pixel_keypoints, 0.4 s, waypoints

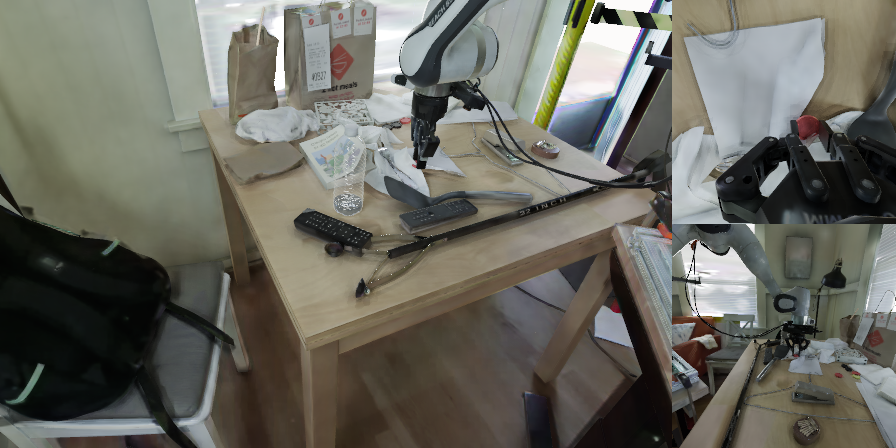R 198 -150 997, -2 79 61, 13 61 -78, 30. Camera 557, 2 -77 -63

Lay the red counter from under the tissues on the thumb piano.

R664287511649358500652364524
